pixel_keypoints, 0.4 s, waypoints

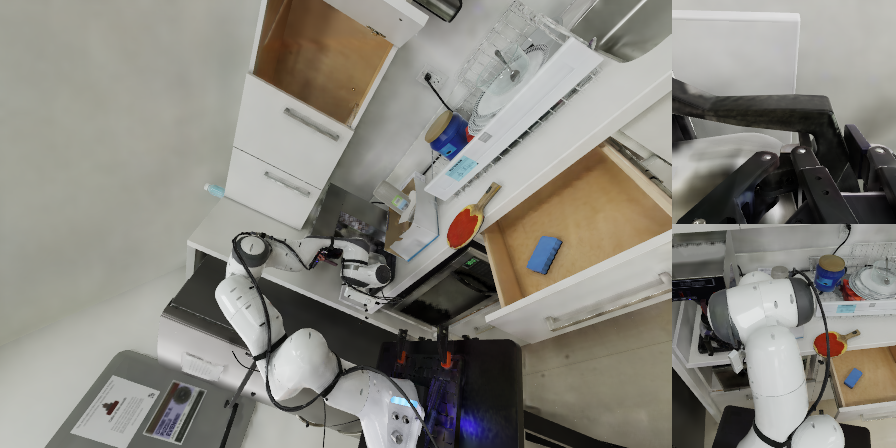R 71 269 1285, -29 27 92, -90 -40 -17, 30. Camera 544, -89 -43 -15

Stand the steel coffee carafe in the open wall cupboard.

R516594349508598361504595365
